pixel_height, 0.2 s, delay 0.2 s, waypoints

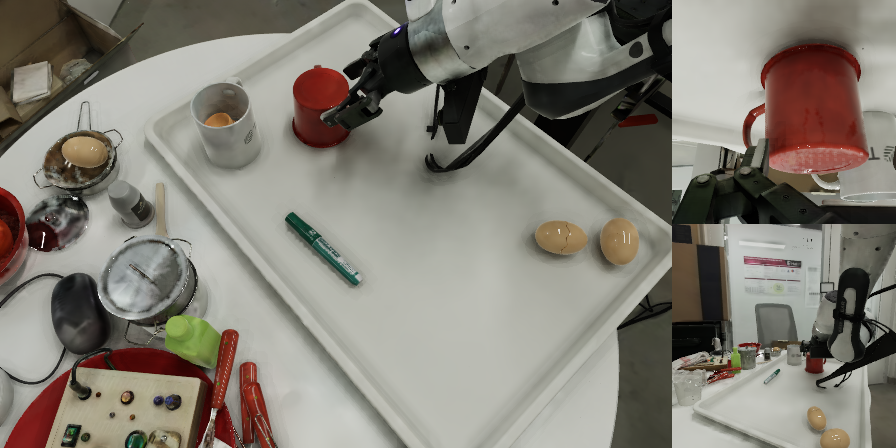R -3 508 457, -64 73 22, -34 -2 -94, 87. Camera 596, 0 89 45, 100 0 0

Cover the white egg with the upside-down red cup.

R345058153501501498501
